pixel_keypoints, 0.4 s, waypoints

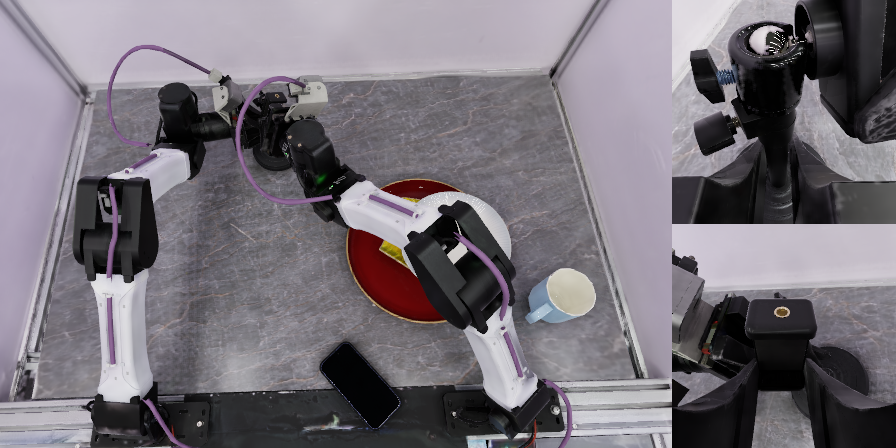R -123 -196 834, -44 -76 47, 85 -19 50, 35. L -126 -204 916, 97 -20 13, 23 89 -39, 15. Camera 848, -1 -39 -92

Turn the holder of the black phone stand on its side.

R465410499436348517446342488 L383370500441361503440350497
